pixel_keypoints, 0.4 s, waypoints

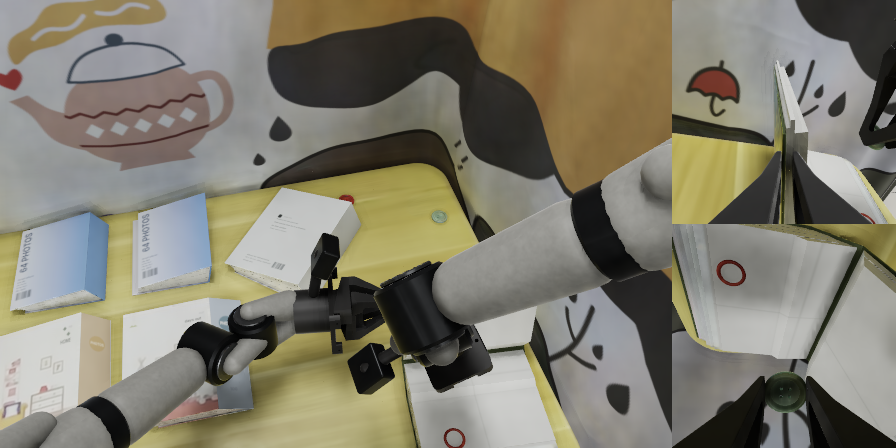R 147 162 694, 35 49 80, -29 -75 59, 25. L 81 105 759, 100 -7 0, 4 56 -83, 7. Camera 791, 0 -62 -78

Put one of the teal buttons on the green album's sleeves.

R605697558631763553619719547 L471630499563630503561612497
